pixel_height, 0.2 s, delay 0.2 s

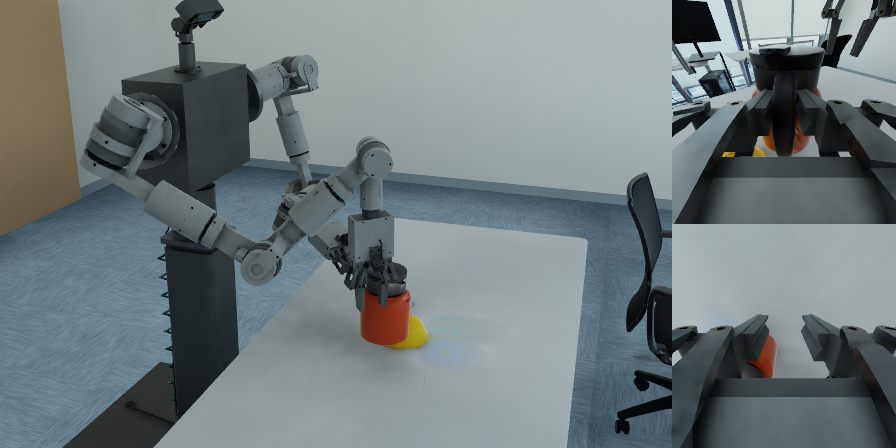R 78 746 1546, 2 100 4, -94 3 -33, 39. L 82 771 1748, 57 29 -76, -80 1 -60, 24. Camera 976, 0 34 94, 100 0 0

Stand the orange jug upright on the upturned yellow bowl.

R372302232500500500502 L379258213500469498476
